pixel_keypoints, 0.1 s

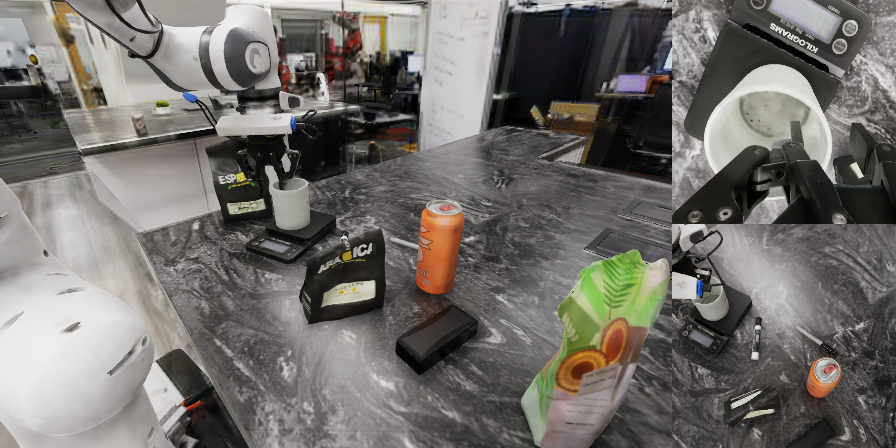R -142 -74 749, 4 89 46, -100 0 8, 36. Camera 382, -3 -89 -46

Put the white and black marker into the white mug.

R431352489449435486427435486
